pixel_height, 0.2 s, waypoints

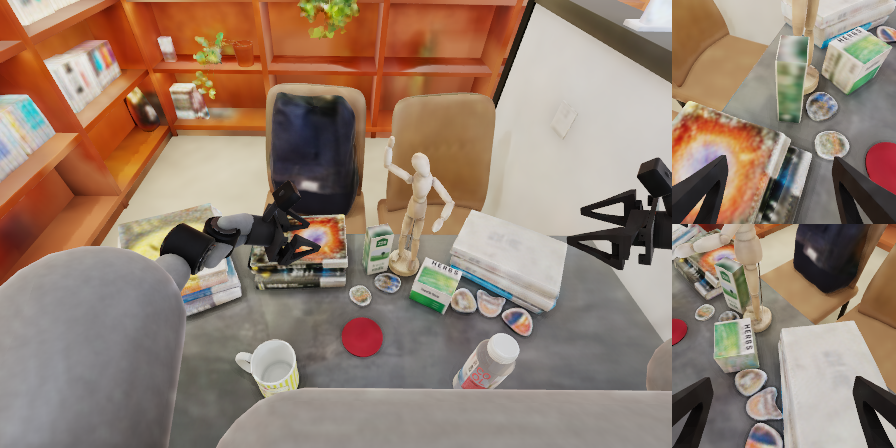R 422 406 390, -67 50 56, 64 0 77, 89. L -52 511 456, 81 49 32, 37 -1 -93, 67. Base. Camera 674, 0 72 69, 100 -1 0

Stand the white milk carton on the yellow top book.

R582226268 L329236150501505499501 B500500500
